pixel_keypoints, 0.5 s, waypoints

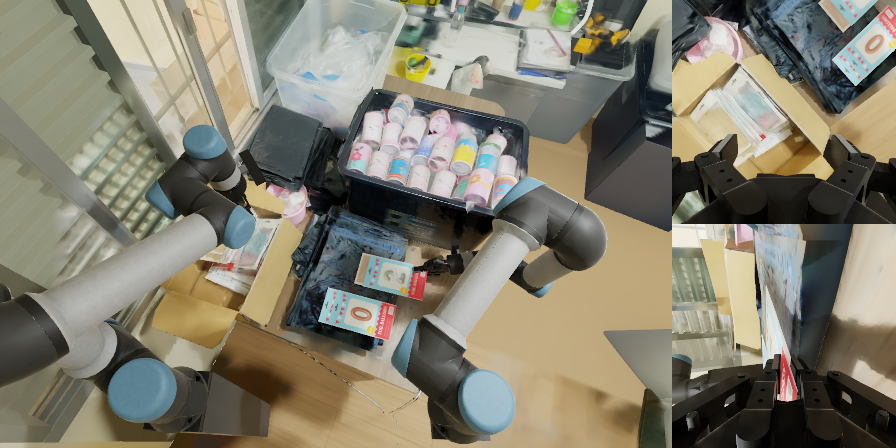R 297 168 1378, -97 18 19, 26 48 84, 9. L -243 -41 1016, 8 43 90, 49 77 -41, 85. Camera 1362, 0 -50 -87

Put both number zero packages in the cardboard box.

R615561500581568503582570497 L455487666470534651464489647
